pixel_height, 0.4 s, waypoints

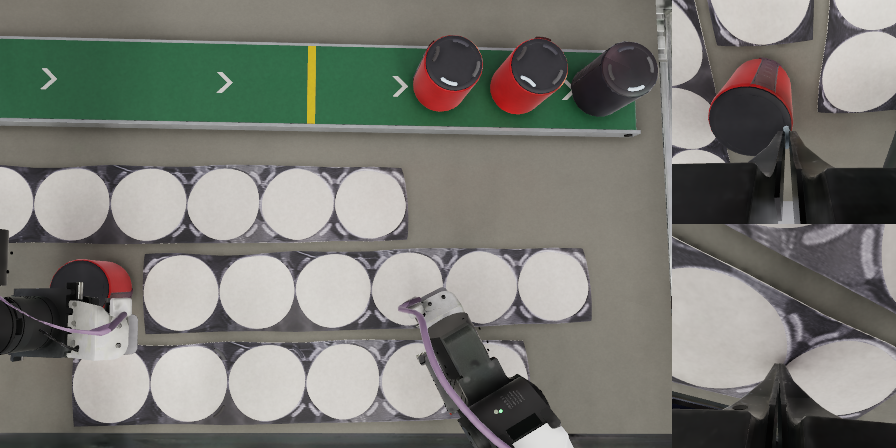R 202 862 -139, -5 99 14, 90 -2 44, 0. L -304 743 -45, 34 94 0, 1 0 -100, 5. Camera 878, 3 99 10, 100 -3 0

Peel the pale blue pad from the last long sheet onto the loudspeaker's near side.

R450376008500500501500 L076310126501500500495
